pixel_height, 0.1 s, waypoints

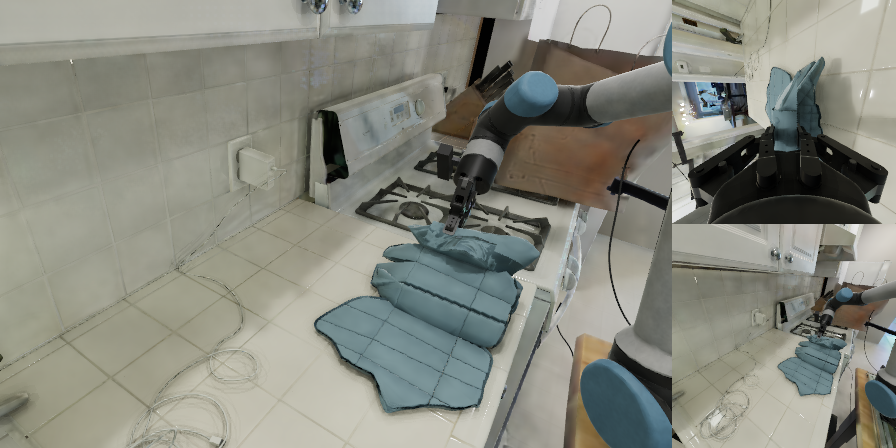R 248 383 663, -40 59 -70, 30 81 51, 29. Camera 515, 4 50 86, 100 -8 0

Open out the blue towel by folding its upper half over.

R450242095489500506471
